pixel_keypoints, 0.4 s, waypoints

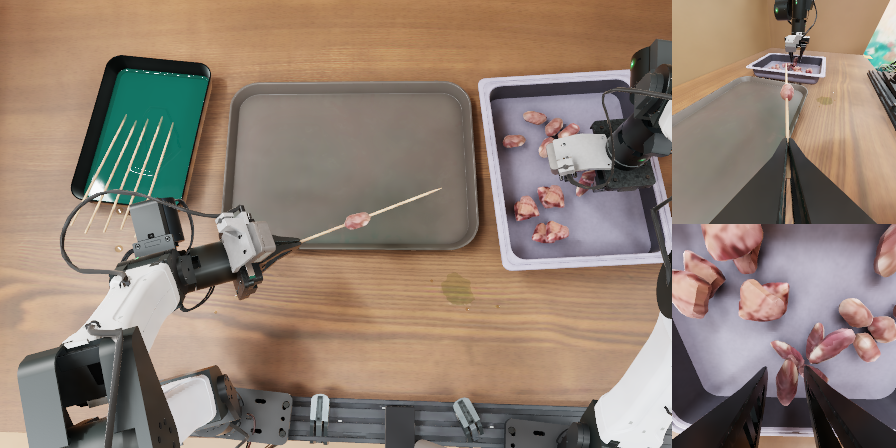R 402 -74 875, 2 31 95, -8 -95 31, 38. L -63 30 808, 90 -22 37, 35 89 -30, 3. Camera 880, -4 -30 -95

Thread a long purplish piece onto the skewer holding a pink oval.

R799373494765449496758401494 L373563500458540501454523499
